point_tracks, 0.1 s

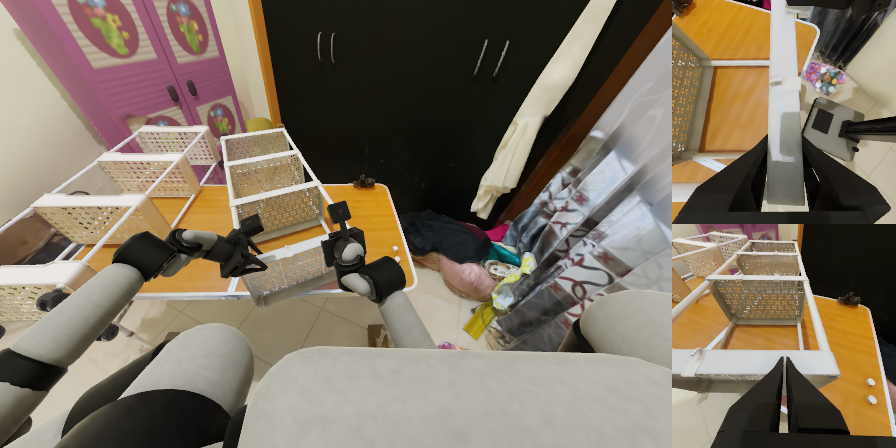R -10 33 597, -34 -26 90, 92 -27 28, 3. L -189 96 572, 59 37 71, 39 64 -66, 35. Base. Camera 657, 0 -71 -70
0: (350.7, 253.7, 0.489)
1: (328.3, 237.8, 0.594)
2: (336.3, 235.3, 0.600)
10: (214.9, 247.6, 0.486)
11: (263.1, 270.4, 0.554)
12: (259.4, 254.0, 0.590)
base: (0.000, 0.000, 0.000)

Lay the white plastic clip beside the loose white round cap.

0: (351.9, 253.9, 0.482)
1: (329.4, 237.1, 0.587)
2: (336.5, 234.9, 0.593)
10: (214.9, 247.6, 0.486)
11: (262.7, 268.4, 0.558)
12: (259.8, 255.8, 0.586)
